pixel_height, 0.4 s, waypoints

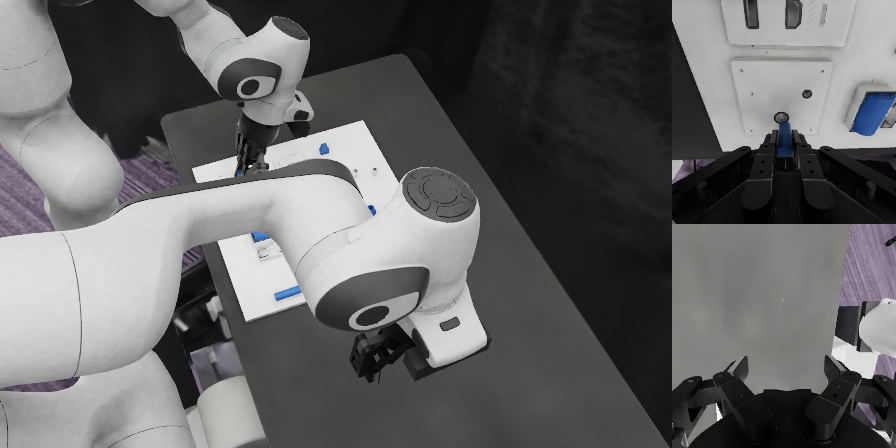R 85 832 399, -2 100 -3, -91 -3 -42, 85. L -184 1072 914, -33 93 -18, 38 -5 -92, 15. Camera 1140, 0 80 59, 100 0 0

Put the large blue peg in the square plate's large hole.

L244173067500501500485
